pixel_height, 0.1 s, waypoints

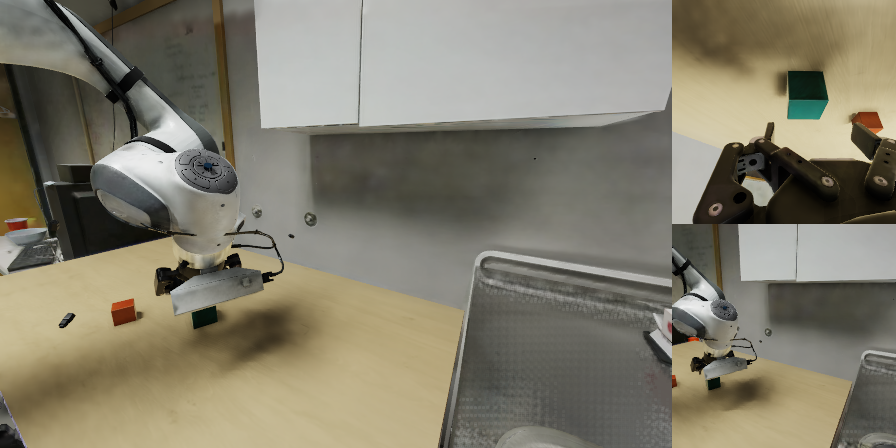R -288 279 503, -38 76 52, -81 0 -59, 88. Camera 365, 0 24 97, 100 -2 0

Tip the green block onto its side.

R204300056500500500499
